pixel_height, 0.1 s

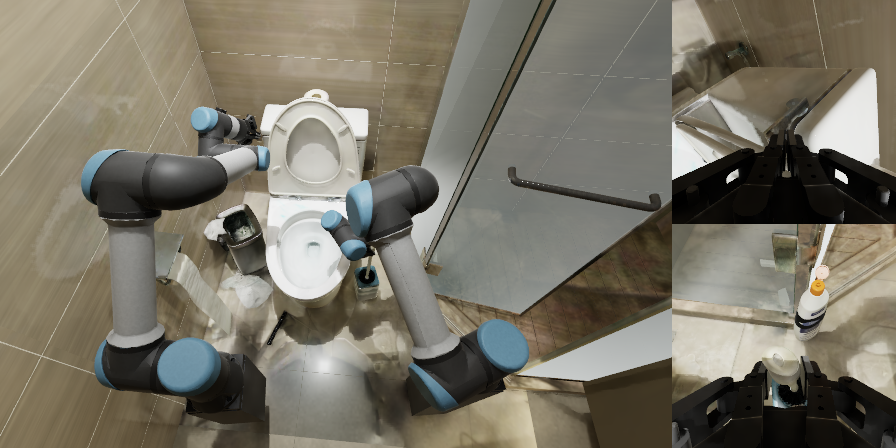R 144 1252 699, 56 83 6, 9 1 -100, 25. L -297 926 1004, 34 74 57, 37 -67 65, 2. Camera 1641, 0 84 55, 100 0 0

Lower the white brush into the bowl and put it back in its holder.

R371250387500500500481 L256135715500500500499
